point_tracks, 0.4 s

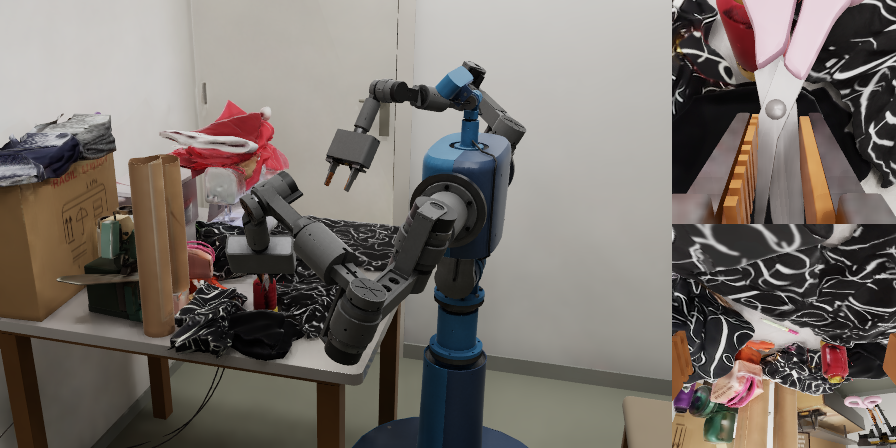R 5 -111 2022, -39 91 -11, 72 23 -65, 68. L -154 120 1618, 1 51 86, 100 1 -2, 13. Camera 812, 0 -94 -34
0: (354.6, 144.8, 2.035)
1: (326.4, 180.9, 2.050)
2: (349.4, 187.1, 1.993)
10: (261.0, 252.0, 1.515)
11: (274.0, 278.2, 1.617)
12: (259.1, 278.0, 1.618)

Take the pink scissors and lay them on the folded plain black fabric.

10: (253.0, 284.8, 1.481)
11: (261.0, 308.9, 1.584)
12: (251.8, 308.9, 1.584)
